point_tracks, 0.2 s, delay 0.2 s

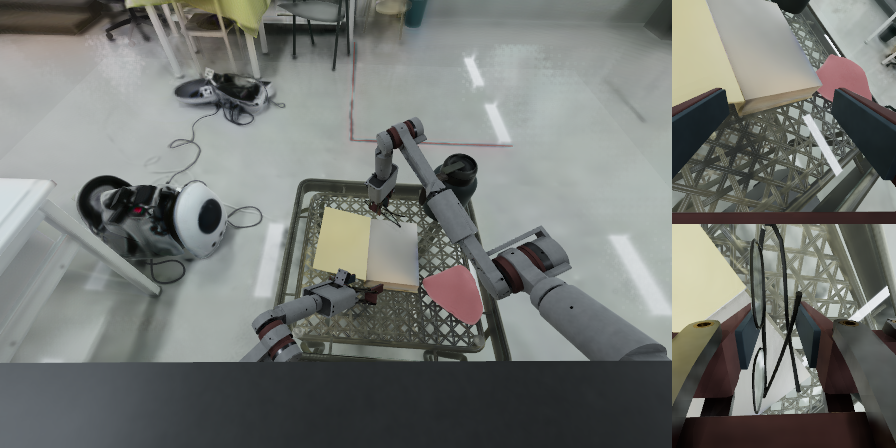R 143 -52 914, 12 39 91, 65 -73 22, 29. L 82 151 749, 65 -7 76, 76 17 -63, 78. Base. Head 0 55. Camera 810, 0 -58 -82
0: (382.4, 188.3, 0.804)
1: (376.7, 213.0, 0.908)
2: (386.2, 202.0, 0.919)
10: (337.8, 294.1, 0.658)
11: (384.2, 288.4, 0.718)
12: (352.9, 277.0, 0.780)
base: (0.000, 0.000, 0.000)
head: (0.000, 0.960)

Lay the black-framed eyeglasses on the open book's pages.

0: (389.6, 208.6, 0.767)
1: (384.4, 231.5, 0.871)
2: (395.9, 223.5, 0.876)
10: (337.8, 294.1, 0.658)
11: (384.2, 288.5, 0.718)
12: (352.8, 277.0, 0.780)
head: (0.000, 0.958)
